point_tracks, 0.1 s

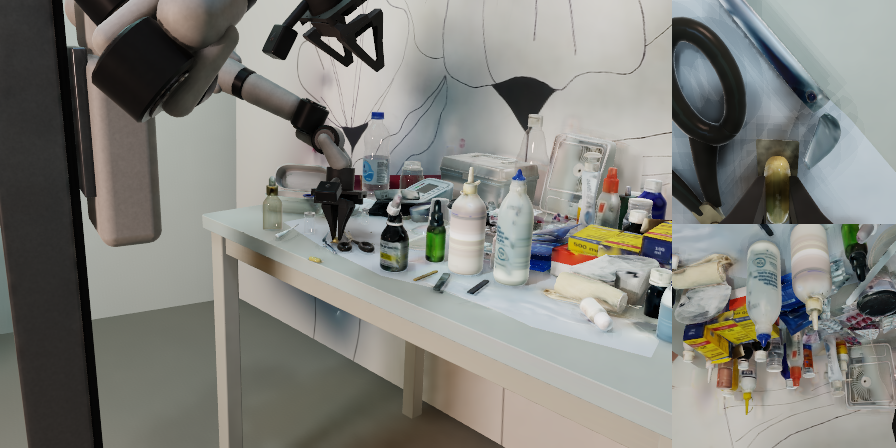R 35 -232 962, 50 72 48, -44 -27 86, 89. L 2 21 1369, -6 99 10, -97 -8 24, 9. Camera 401, 1 -96 -27
0: (317.7, -15.6, 0.904)
1: (379.8, 62.7, 0.916)
2: (343.5, 57.6, 1.009)
10: (340.4, 174.8, 1.357)
11: (330.1, 233.8, 1.373)
12: (344.0, 235.0, 1.366)

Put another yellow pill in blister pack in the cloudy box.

10: (338.4, 156.9, 1.381)
11: (331.1, 215.3, 1.397)
12: (340.5, 216.0, 1.392)
